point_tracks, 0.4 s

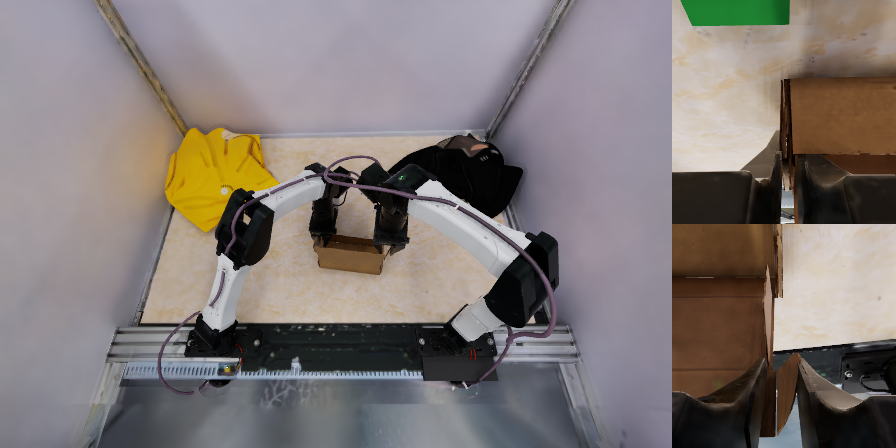R 127 62 755, 5 39 92, 99 11 -10, 23. L -40 65 907, 1 62 78, 99 11 -10, 7. Camera 855, -3 -49 -87
0: (392.1, 231.4, 0.644)
1: (377.8, 247.6, 0.757)
2: (394.9, 249.6, 0.752)
10: (321.0, 220.5, 0.813)
11: (327.2, 245.9, 0.906)
12: (318.4, 244.8, 0.909)

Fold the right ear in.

0: (390.5, 229.9, 0.645)
1: (378.6, 246.6, 0.757)
2: (391.2, 248.0, 0.754)
10: (321.0, 220.5, 0.813)
11: (326.0, 245.7, 0.906)
12: (319.6, 245.0, 0.908)
